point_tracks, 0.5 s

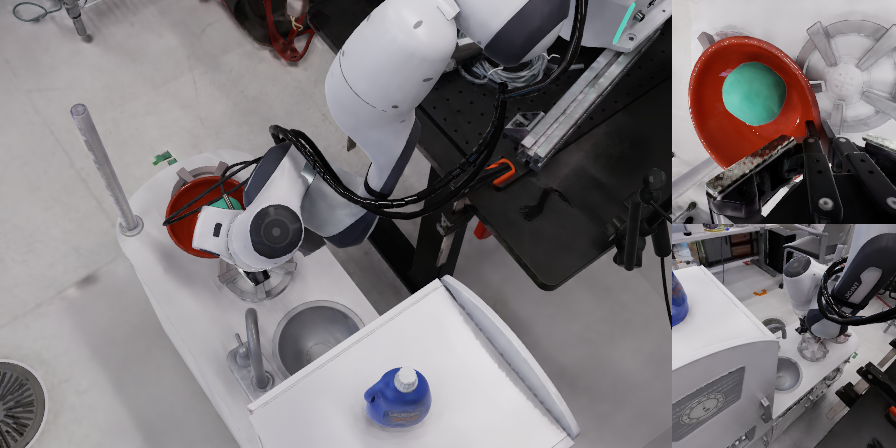R -168 45 1427, -26 10 96, 50 87 5, 7. Camera 1381, 0 -46 -89
0: (246.9, 245.6, 1.311)
1: (231.1, 243.7, 1.426)
2: (239.4, 257.9, 1.427)

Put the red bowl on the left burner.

0: (288.9, 286.3, 1.284)
1: (273.6, 281.8, 1.400)
2: (279.3, 292.6, 1.401)
